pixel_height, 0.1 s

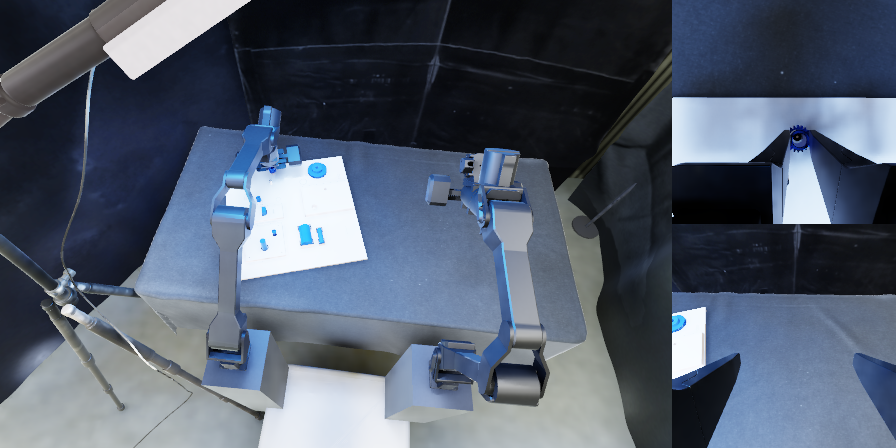R 296 667 502, 5 64 76, 100 2 -8, 86. L -187 901 747, -7 91 40, 98 0 18, 12. Camera 952, 1 86 51, 100 -2 0

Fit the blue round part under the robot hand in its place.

R463186285500500500500 L272168042500499501488
